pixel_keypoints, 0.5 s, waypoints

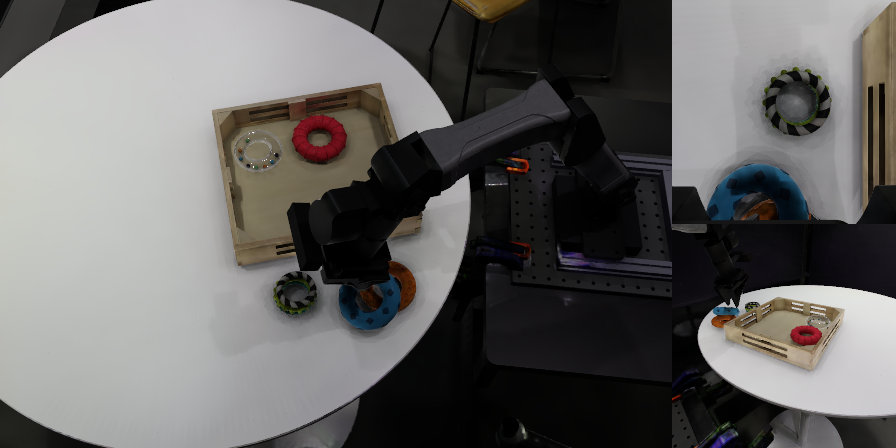R 37 74 1126, -36 53 77, -23 -85 48, 41. Camera 1071, 0 -51 -86

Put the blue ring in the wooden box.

R556518521532606522522550523
